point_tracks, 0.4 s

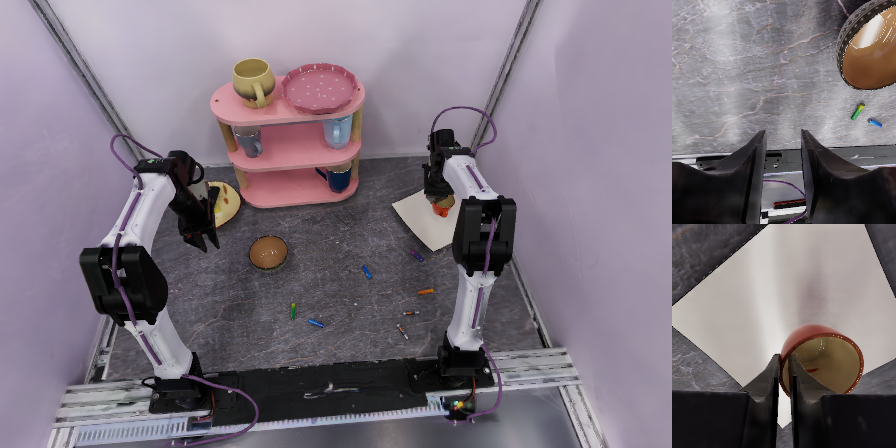R 291 -78 1066, 12 16 98, 99 2 -13, 6. L -320 50 903, 14 52 84, 96 -26 1, 26. Camera 925, -1 -57 -82
0: (439.8, 187.7, 0.949)
1: (428.9, 198.0, 1.068)
2: (437.8, 198.1, 1.065)
10: (186.6, 218.6, 0.802)
11: (218.5, 241.5, 0.904)
12: (201.0, 246.3, 0.903)

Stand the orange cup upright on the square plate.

0: (438.4, 188.8, 0.964)
1: (429.0, 199.9, 1.083)
2: (435.7, 199.9, 1.080)
10: (186.6, 218.6, 0.802)
11: (218.7, 241.5, 0.903)
12: (201.0, 246.3, 0.903)
